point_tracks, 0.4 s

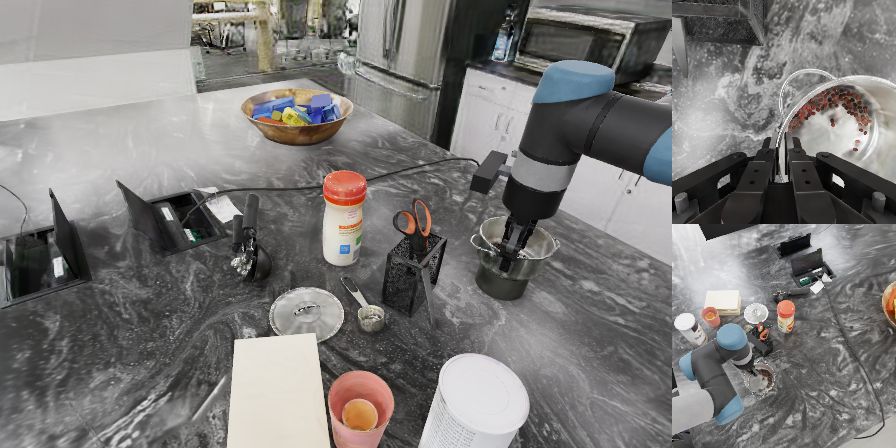R 278 59 643, -2 79 61, 55 -50 67, 5. Camera 504, 4 -82 -58
0: (530.8, 198.5, 0.570)
1: (505.5, 264.7, 0.635)
2: (509.5, 256.1, 0.651)

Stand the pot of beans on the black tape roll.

0: (530.5, 200.1, 0.574)
1: (503.6, 270.8, 0.629)
2: (511.5, 253.6, 0.662)
